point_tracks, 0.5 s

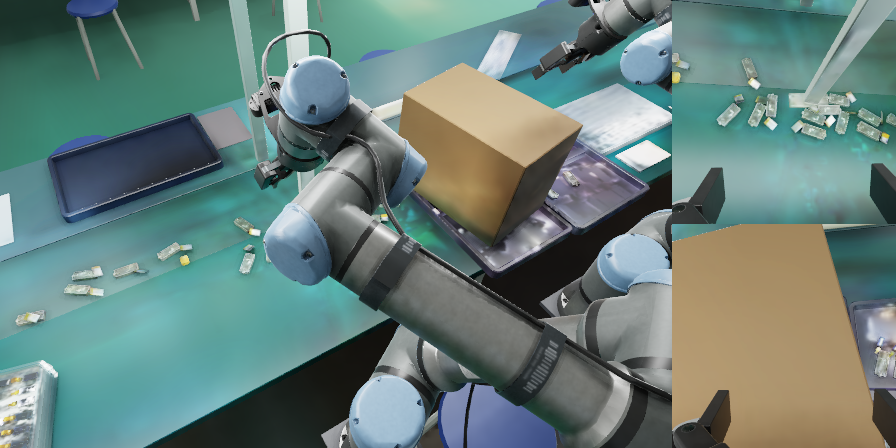R 476 -340 1010, -36 28 89, 85 -29 43, 88. L -72 -94 795, -16 18 97, 85 -48 23, 88. Camera 956, 0 -65 -76
0: (593.4, 38.5, 0.903)
1: (531.3, 76.7, 0.986)
2: (562.2, 69.7, 1.033)
10: (301.6, 147.9, 0.679)
11: (321.5, 157.8, 0.808)
12: (268.9, 185.2, 0.783)

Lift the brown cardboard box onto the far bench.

0: (594.0, 31.7, 0.950)
1: (530.1, 61.2, 1.008)
2: (552.8, 66.8, 1.075)
10: (372.4, 122.1, 0.739)
11: (387.2, 122.9, 0.862)
12: (343.0, 156.5, 0.855)
